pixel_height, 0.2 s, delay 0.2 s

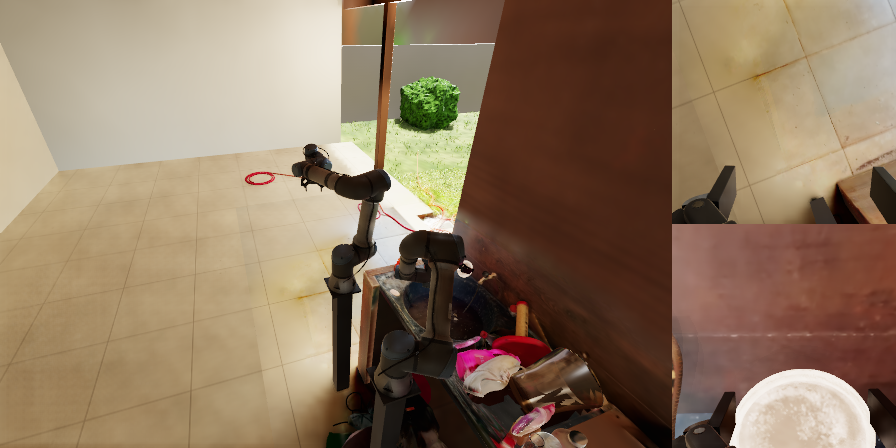R 722 1115 1432, 85 43 31, 34 0 -94, 86. L -138 865 1862, 0 96 27, 100 1 -5, 88. Camera 1208, 0 51 86, 100 0 0

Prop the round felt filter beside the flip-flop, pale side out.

R471269063500500500462 L314191342500500500500
